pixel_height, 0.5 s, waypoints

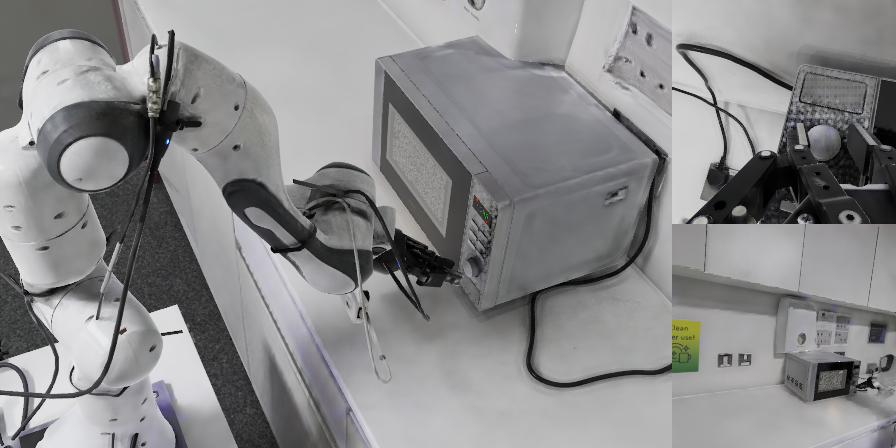R 186 990 925, 85 51 12, -28 24 93, 36. Camera 1080, 0 69 72, 100 0 0

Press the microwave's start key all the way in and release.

R457267116454487475470
